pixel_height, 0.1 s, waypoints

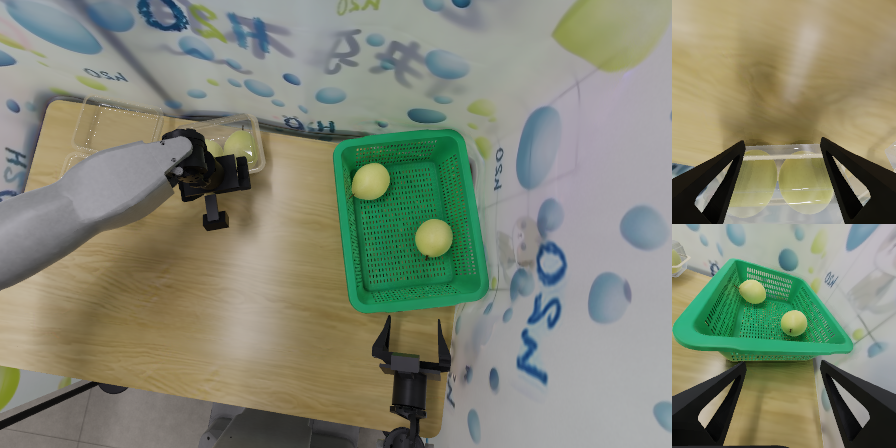R 149 735 -89, 16 36 92, 95 -29 -5, 89. L -237 792 191, -1 100 1, -98 0 -18, 90. Camera 842, 0 99 14, 100 0 0

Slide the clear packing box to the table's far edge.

L213180125500500500501
